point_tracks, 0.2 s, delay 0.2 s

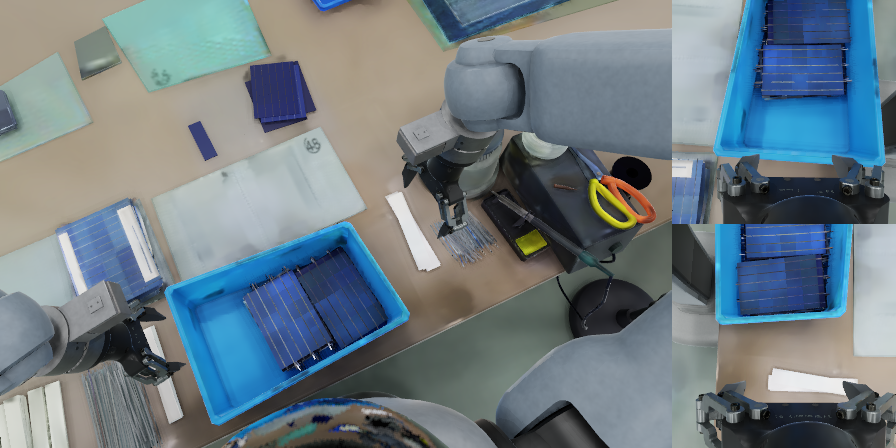R 142 -19 802, -9 47 88, -45 -80 39, 103. L -252 181 750, 27 23 94, 49 80 -34, 80. Camera 944, 0 -40 -92
0: (442.6, 171.3, 0.697)
1: (442.0, 243.1, 0.779)
2: (403.1, 184.0, 0.826)
10: (119.1, 340.9, 0.637)
11: (184.7, 370.8, 0.733)
12: (160.2, 313.6, 0.767)

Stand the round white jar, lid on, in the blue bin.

0: (500.3, 130.0, 0.710)
1: (497.1, 203.5, 0.793)
2: (458.1, 146.4, 0.842)
10: (59.1, 352.5, 0.630)
11: (133.7, 380.8, 0.726)
12: (110.5, 322.8, 0.760)
